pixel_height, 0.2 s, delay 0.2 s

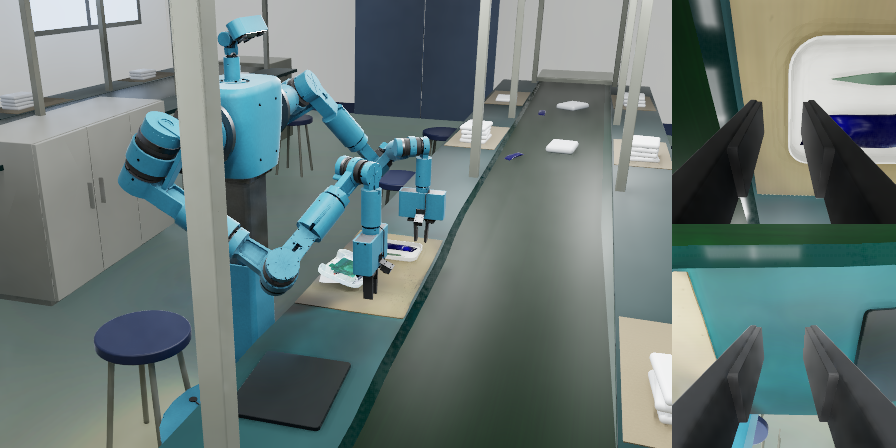R 84 743 1557, 1 100 0, -34 0 -94, 26. L 270 807 2085, 1 100 0, -95 1 32, 24. Camera 879, 0 34 94, 100 0 0

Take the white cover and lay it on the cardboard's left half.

R370291136 L427227110499500499499
